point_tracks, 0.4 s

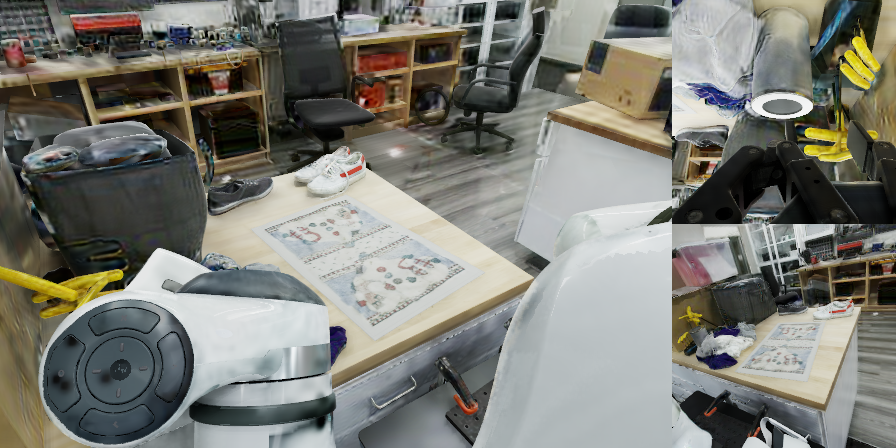R -230 150 529, -35 23 91, -88 26 -41, 43. Camera 657, 0 -85 -53
0: (142.7, 349.6, 0.420)
1: (174.6, 337.3, 0.541)
2: (120.5, 356.7, 0.516)

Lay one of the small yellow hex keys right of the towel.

0: (139.6, 376.5, 0.422)
1: (171.5, 351.5, 0.545)
2: (117.6, 370.7, 0.520)
